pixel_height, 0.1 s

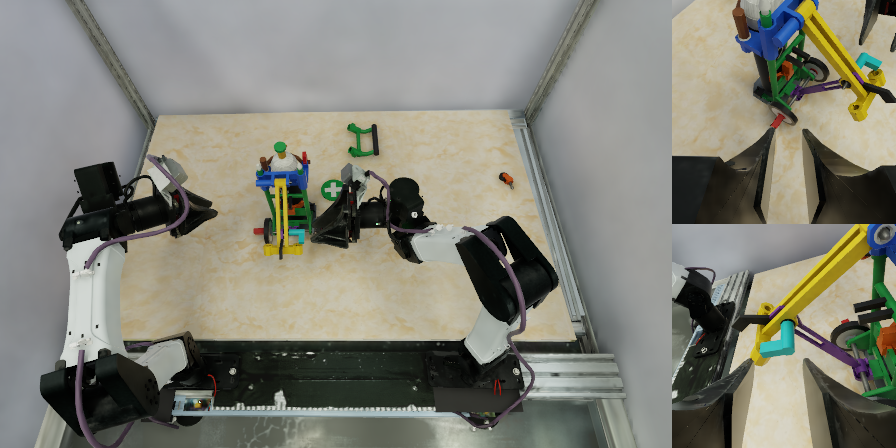R -70 761 419, -100 -2 -2, -2 31 95, 40. L -280 688 433, 77 35 53, 57 0 -82, 23. Camera 946, -3 87 49, 100 4 0

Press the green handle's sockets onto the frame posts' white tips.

R319231185501499500499 L209207258500500500499
